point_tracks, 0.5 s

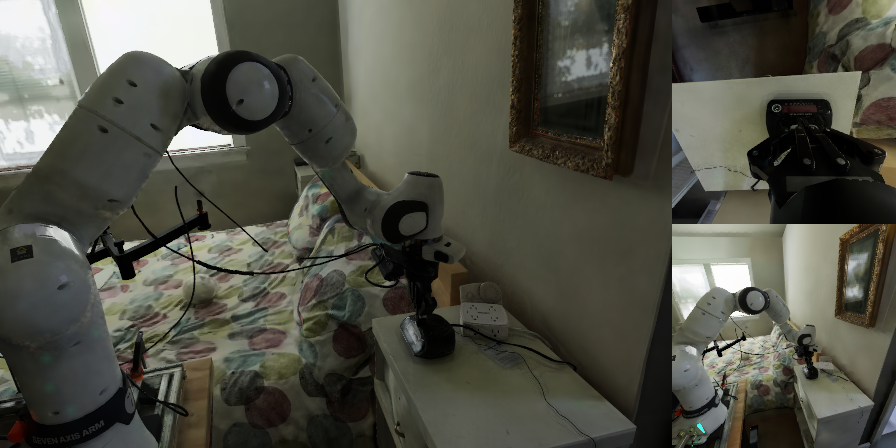R 198 223 938, 6 95 32, -14 -31 94, 0. Camera 602, -6 -94 -33
0: (421.4, 273.1, 0.900)
1: (422.3, 322.1, 0.929)
2: (419.4, 317.5, 0.948)

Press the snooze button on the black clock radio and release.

0: (421.2, 266.0, 0.894)
1: (425.1, 320.1, 0.905)
2: (416.5, 306.5, 0.961)
